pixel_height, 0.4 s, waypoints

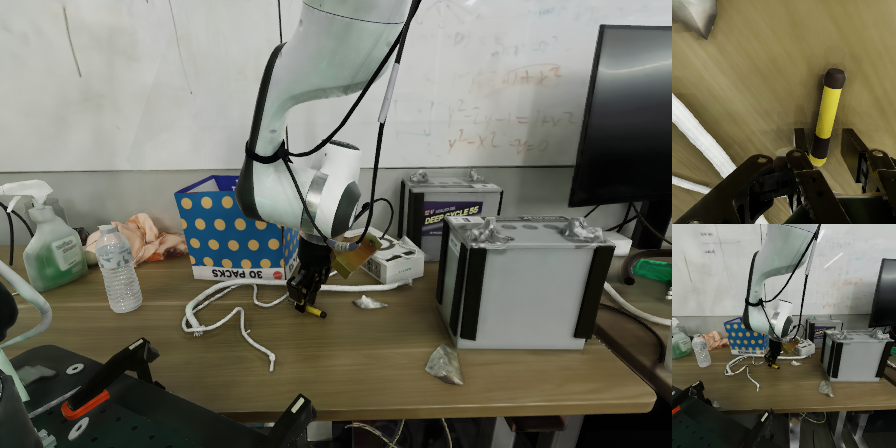R -69 404 634, -22 97 14, -52 0 -85, 32. Camera 425, 0 34 94, 100 1 0

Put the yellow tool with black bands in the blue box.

R305305013499508500501
